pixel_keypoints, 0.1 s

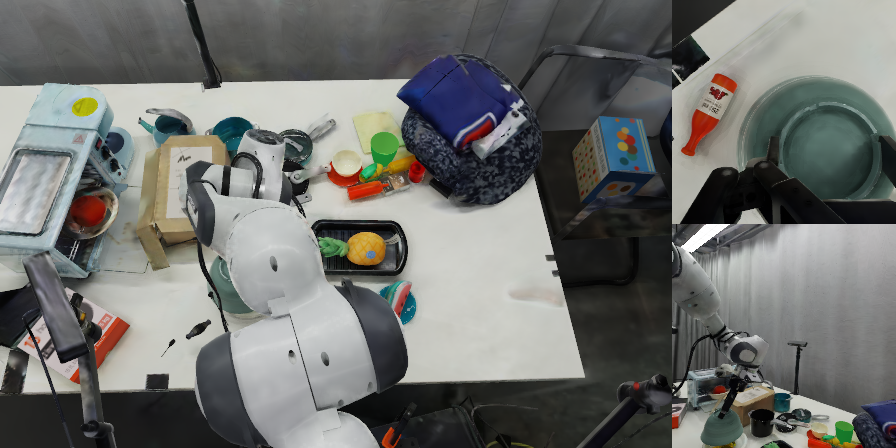R -222 94 1063, -29 73 62, -79 -55 28, 73. Camera 1136, 0 -45 -89

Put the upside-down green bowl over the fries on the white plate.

R411503504412572509394552498
